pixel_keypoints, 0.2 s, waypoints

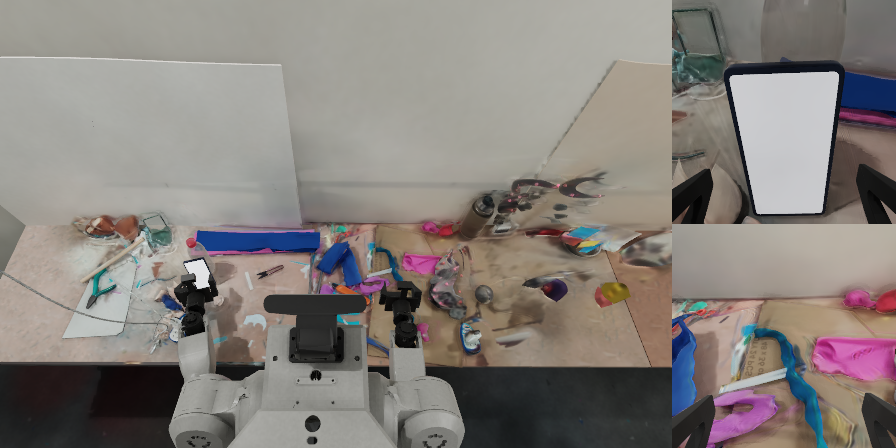R 215 211 1379, 2 -61 79, 100 4 0, 89. L -495 199 1428, -22 -58 79, 97 -19 13, 89. Camera 1436, 1 -52 -85

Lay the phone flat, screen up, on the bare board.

L361613509378572508347582509
